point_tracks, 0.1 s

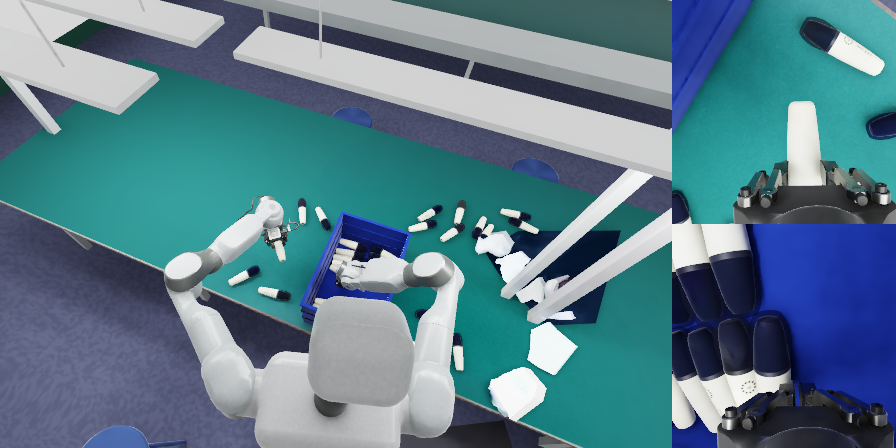R 21 233 1551, -13 16 98, -49 85 -20, 7. L -236 96 1473, 0 48 88, -96 26 -14, 33. Camera 1444, 3 -55 -83
0: (344.9, 276.9, 1.434)
1: (342.3, 274.5, 1.554)
2: (339.3, 280.0, 1.549)
10: (274.8, 233.8, 1.368)
11: (273.0, 248.7, 1.470)
12: (285.5, 245.2, 1.477)

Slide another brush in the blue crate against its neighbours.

0: (346.2, 273.6, 1.433)
1: (343.6, 271.1, 1.554)
2: (340.5, 276.7, 1.549)
10: (274.8, 233.7, 1.368)
11: (274.6, 248.2, 1.470)
12: (283.9, 245.7, 1.476)
